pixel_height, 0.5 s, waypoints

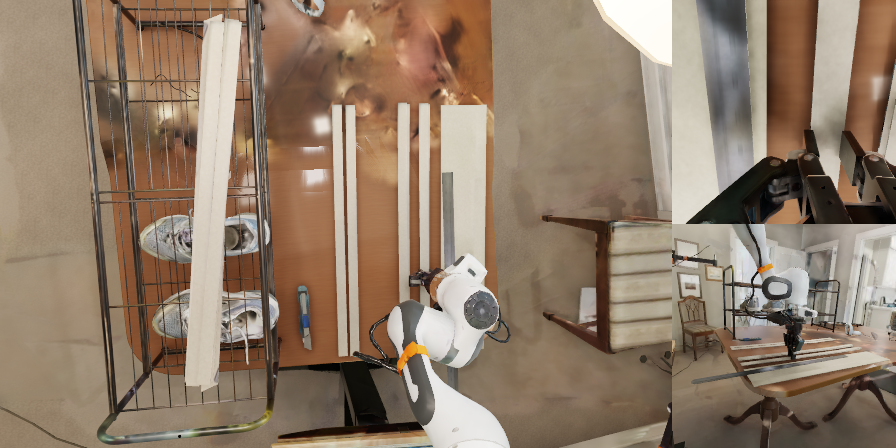R 341 1108 -232, 0 100 0, -100 0 -2, 24. Camera 1122, 9 99 -9, 100 -9 0

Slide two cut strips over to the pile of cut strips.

R422275029500501499477
